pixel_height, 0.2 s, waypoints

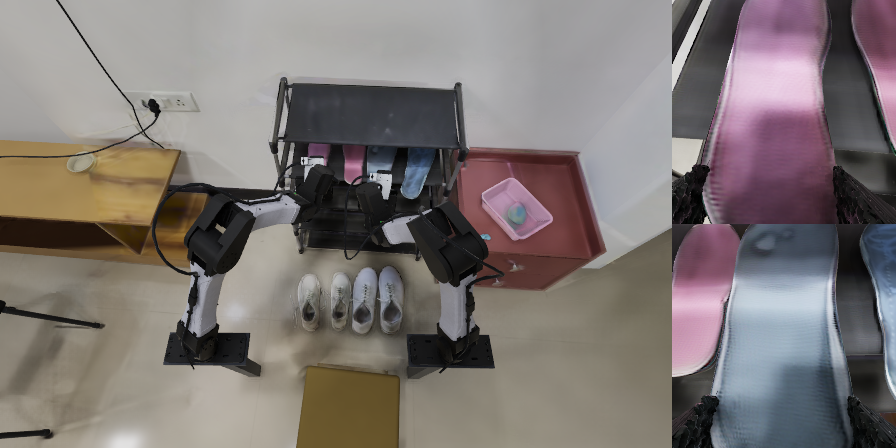R 105 910 597, 11 49 87, 99 0 -13, 63. L -82 905 632, 2 59 81, 100 -1 -1, 60. Camera 1118, -2 88 47, 100 2 0

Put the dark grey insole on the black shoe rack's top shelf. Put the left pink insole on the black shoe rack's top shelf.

R384202206489496498488 L313188217500497499487
